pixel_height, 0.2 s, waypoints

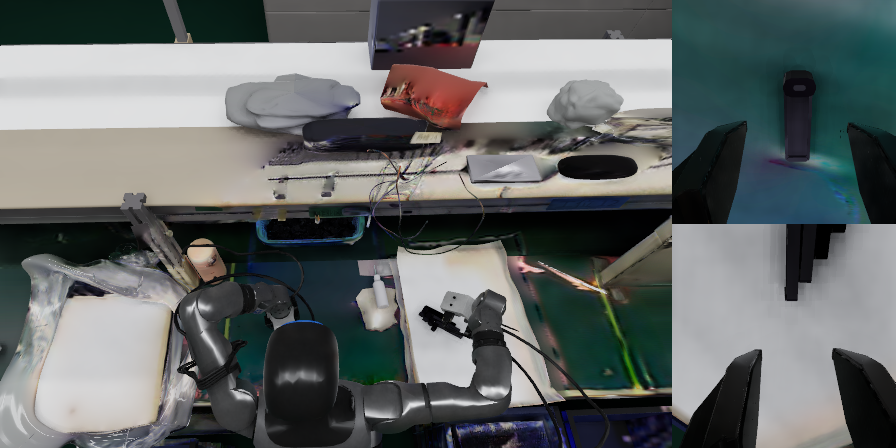R 345 994 294, 4 100 -2, 50 0 87, 33. L -117 1031 319, -1 100 -2, -96 -1 -28, 49. Camera 1101, 1 86 51, 100 -1 0

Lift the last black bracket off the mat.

R472330108500501501501 L285326052501499499501
